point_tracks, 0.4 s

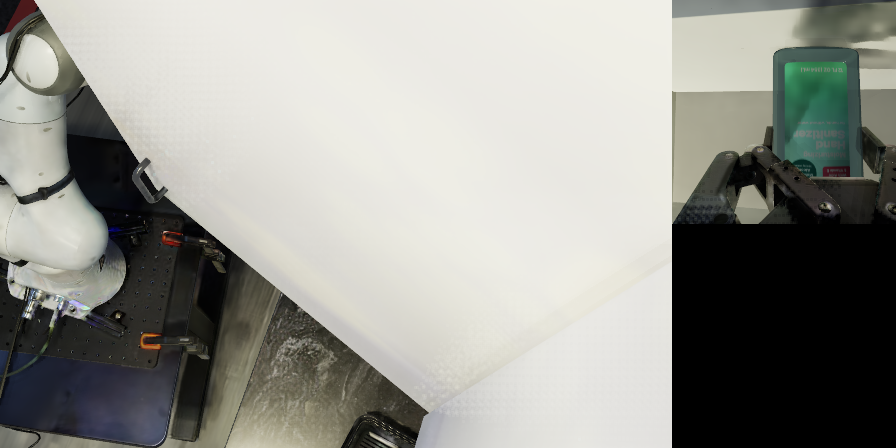R 297 -72 963, 83 51 23, 45 -85 26, 74. Camera 1517, 0 -28 -96
0: (506.8, 108.7, 0.936)
1: (570.6, 197.1, 0.951)
2: (600.1, 131.0, 0.976)

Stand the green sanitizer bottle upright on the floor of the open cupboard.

0: (509.5, 108.1, 0.940)
1: (580.9, 180.4, 0.960)
2: (597.3, 141.8, 0.974)
